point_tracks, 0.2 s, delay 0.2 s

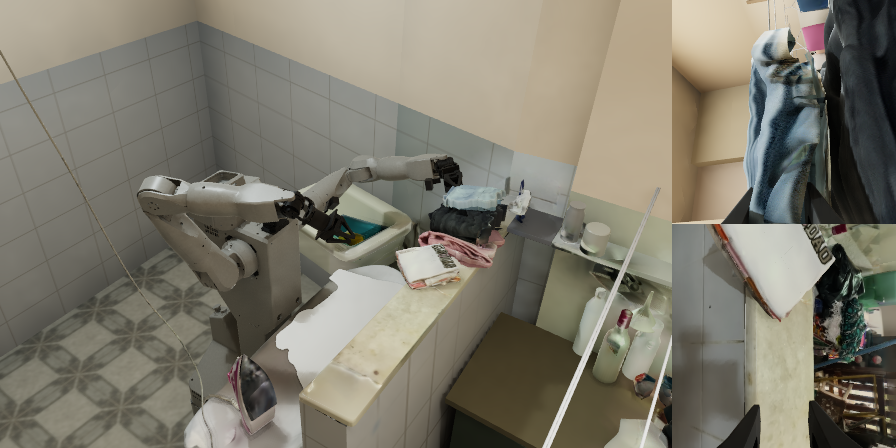R 42 43 1835, 83 48 29, 51 -44 -74, 24. L 444 -129 2165, 5 48 -87, 22 85 48, 24. Base. Camera 1572, 0 -83 -56
0: (317.1, 219.4, 1.800)
1: (345.8, 240.9, 1.851)
2: (353.4, 234.9, 1.818)
10: (450.2, 175.4, 2.270)
11: (458.0, 194.1, 2.176)
12: (456.5, 183.6, 2.155)
base: (0.000, 0.000, 0.000)

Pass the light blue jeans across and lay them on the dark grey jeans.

0: (317.0, 219.2, 1.799)
1: (345.7, 240.7, 1.851)
2: (353.5, 234.5, 1.817)
10: (450.2, 176.9, 2.274)
11: (457.7, 193.5, 2.175)
12: (457.0, 188.8, 2.165)
